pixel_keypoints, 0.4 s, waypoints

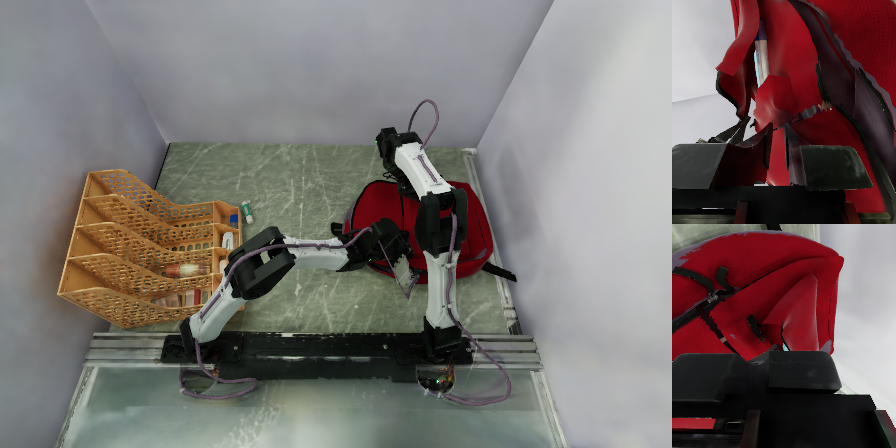R 257 -78 1036, 59 28 76, 80 -5 -60, 0. L 202 39 1007, 79 -3 62, -42 70 57, 18. Camera 960, 3 -52 -85

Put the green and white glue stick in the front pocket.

R567440500581462500587461500 L535514487561517492569500487
